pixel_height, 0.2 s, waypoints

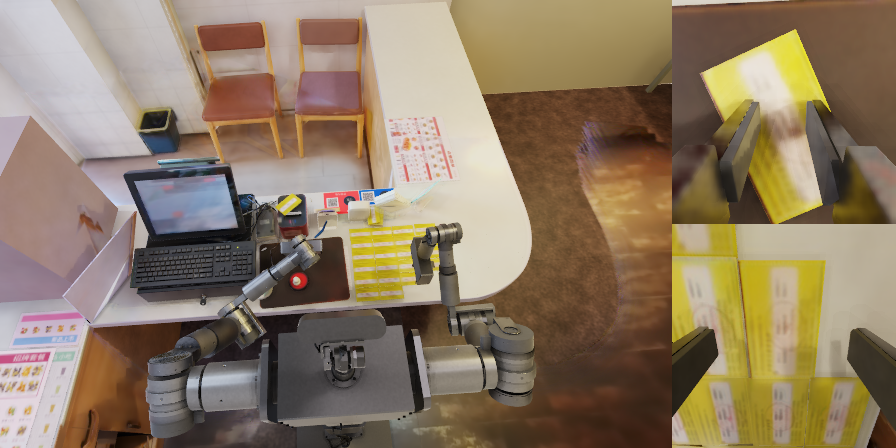R 285 1338 575, 1 100 0, 7 0 -100, 63. L -152 1372 690, -2 94 35, 100 0 6, 22. Camera 1390, -1 86 51, 100 2 0

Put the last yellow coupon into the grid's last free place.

R416275049500500501499 L308252018499500500499
